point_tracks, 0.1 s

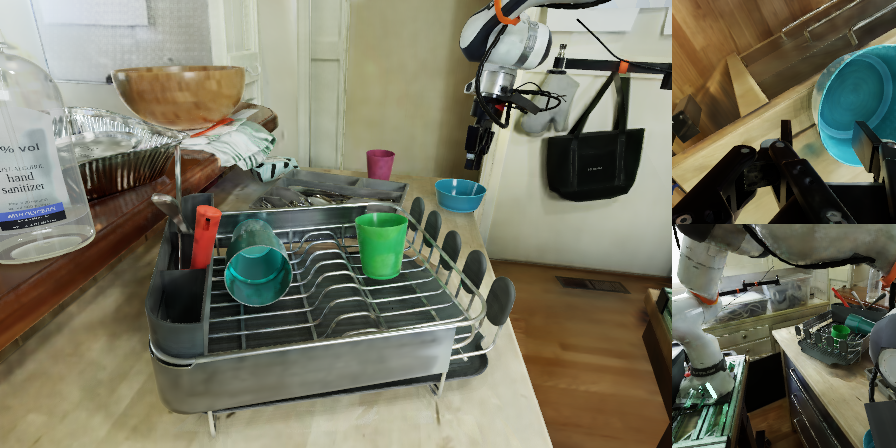R 338 -143 1022, -18 96 24, -57 9 -82, 46. Camera 394, 3 -90 -44
0: (485.8, 116.5, 0.994)
1: (476.8, 166.2, 1.049)
2: (468.8, 165.7, 0.995)

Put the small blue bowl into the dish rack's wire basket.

0: (482.7, 133.6, 0.999)
1: (474.0, 181.9, 1.055)
2: (465.8, 182.6, 1.002)
